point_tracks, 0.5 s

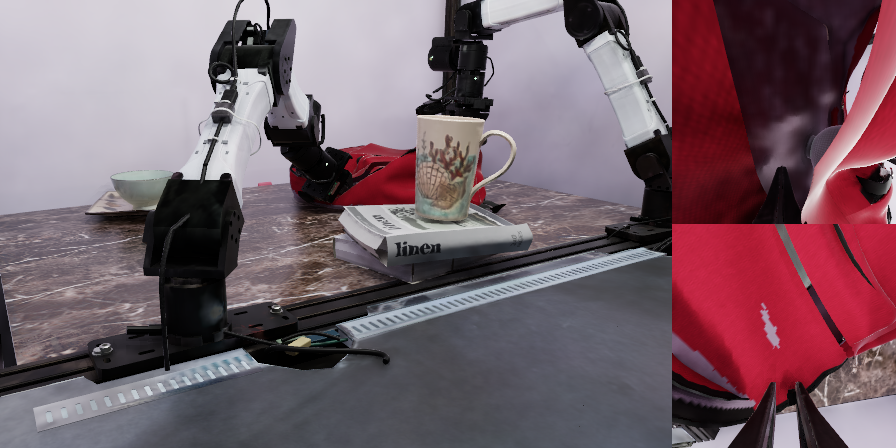R 271 -177 1266, -6 98 21, -25 -22 94, 21. L 27 -62 1203, 54 42 73, 51 -85 12, 0. Camera 269, -1 -97 -25
0: (470.2, 82.5, 1.241)
1: (468.4, 141.4, 1.247)
2: (459.6, 139.7, 1.286)
10: (315.8, 163.7, 1.116)
11: (351.8, 189.2, 1.205)
12: (346.8, 197.6, 1.202)

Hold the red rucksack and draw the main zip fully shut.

0: (471.4, 78.1, 1.239)
1: (468.4, 137.2, 1.246)
2: (459.5, 135.2, 1.286)
10: (313.4, 168.8, 1.116)
11: (348.1, 196.1, 1.205)
12: (343.0, 204.4, 1.201)
